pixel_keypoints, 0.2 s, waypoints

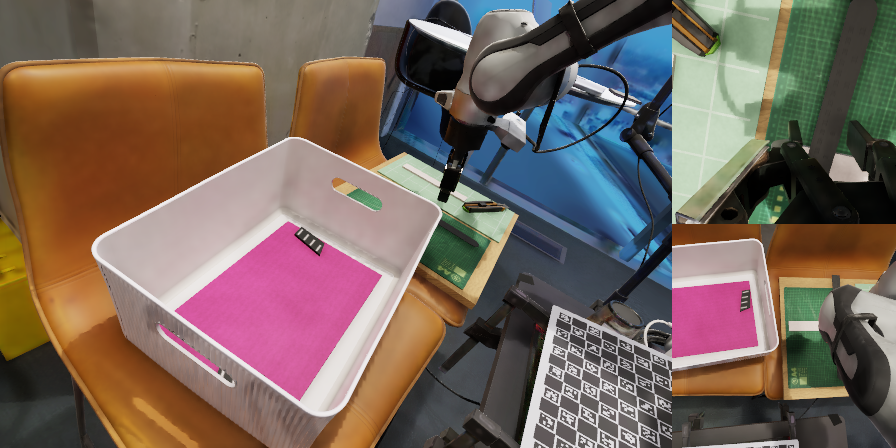R 241 -69 778, -10 80 59, -39 51 -76, 41. Camera 440, 27 -76 -60

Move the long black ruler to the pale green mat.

R625387508607452508599470503
